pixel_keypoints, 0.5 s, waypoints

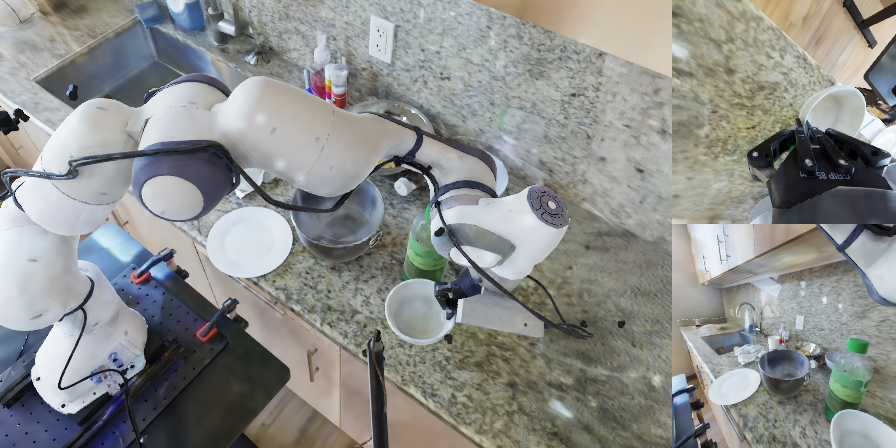R 217 166 1004, -20 56 81, -98 -19 -11, 8. Camera 1181, -1 -59 -81

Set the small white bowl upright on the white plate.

R627489408606556413595559408
